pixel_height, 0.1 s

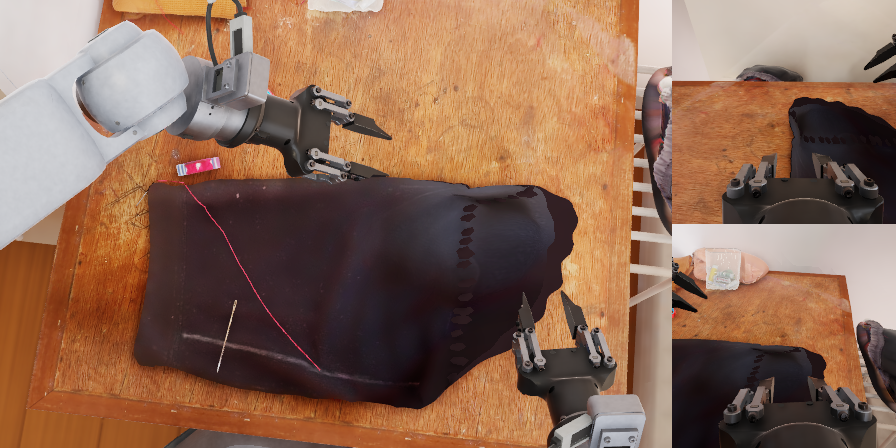R 214 1016 154, -4 61 79, 100 -1 6, 39. L 49 1015 310, 78 62 -5, -7 0 -100, 41. Camera 1118, 0 97 23, 100 0 0

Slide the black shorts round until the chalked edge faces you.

done
